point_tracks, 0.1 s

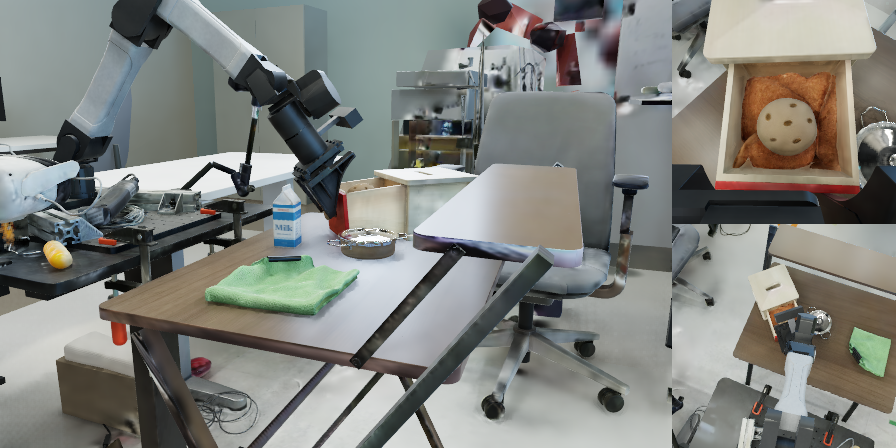R -21 -28 1016, 56 74 36, 31 22 -93, 55. Camera 250, 0 -98 -22
0: (285.3, 157.2, 0.972)
1: (318.8, 204.9, 1.050)
2: (330.6, 212.8, 0.981)

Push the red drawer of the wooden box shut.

0: (302.7, 156.3, 0.979)
1: (342.7, 197.1, 1.056)
2: (355.3, 204.2, 0.987)
